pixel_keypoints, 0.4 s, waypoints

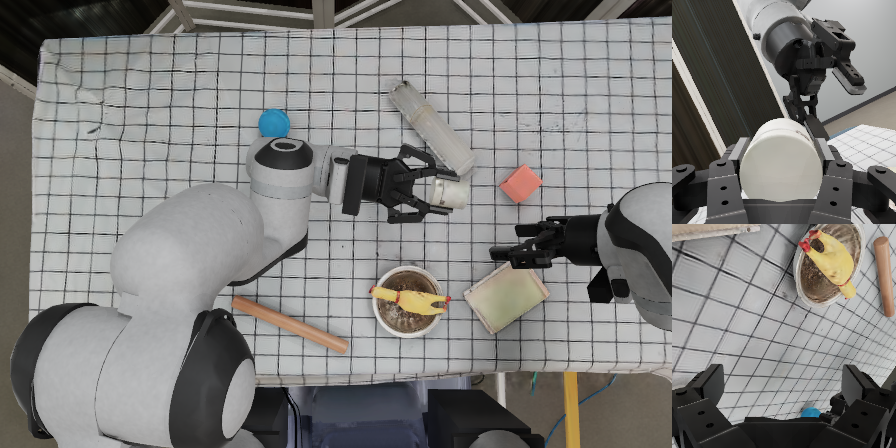R 284 29 829, -66 4 75, -68 40 -61, 82. L 180 -51 824, 97 19 -13, -14 94 31, 44. Camera 1004, 0 -10 -99

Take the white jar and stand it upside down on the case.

R748488572668469514669496478 L538434500608464492610443507
